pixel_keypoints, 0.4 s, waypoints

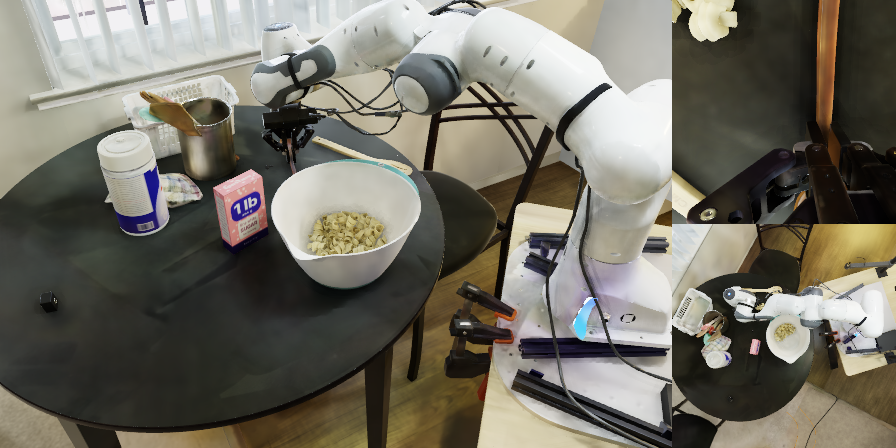R -116 -171 1480, 4 76 65, -98 16 -12, 10. Camera 839, 0 -77 -64

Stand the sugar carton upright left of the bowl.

R451340503464400504444403501
